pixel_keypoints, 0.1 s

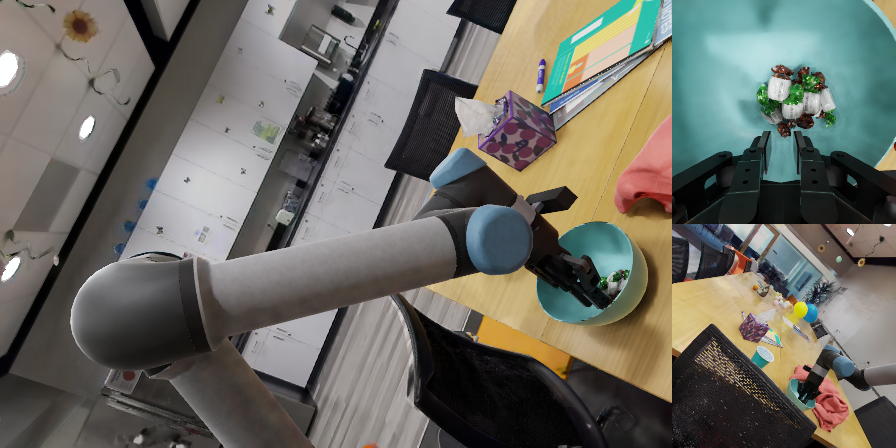R 389 110 640, 74 67 4, 13 -8 -99, 21. Camera 568, -89 -41 -21

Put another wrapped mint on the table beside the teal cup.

R700535501745610505767614498
